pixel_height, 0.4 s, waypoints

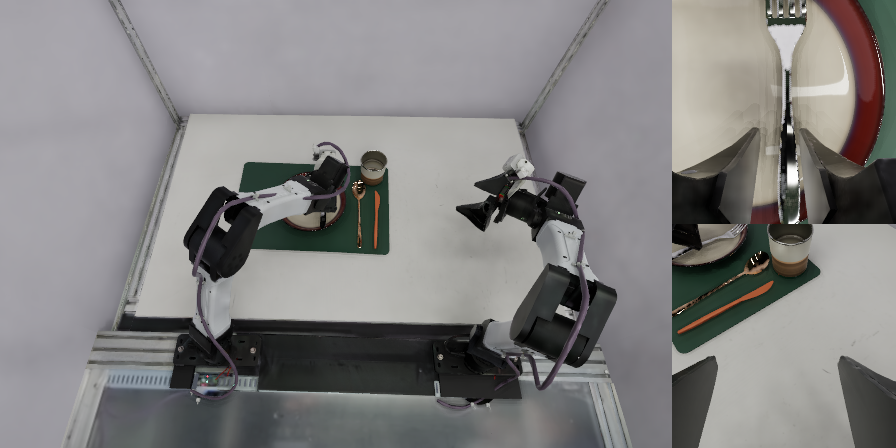R 315 755 494, -76 19 62, 63 2 78, 86. L -45 906 572, 0 77 64, 100 3 -4, 26. Camera 950, -1 87 49, 100 1 0

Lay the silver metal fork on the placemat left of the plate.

R471196195500500500501 L324203033503499498499
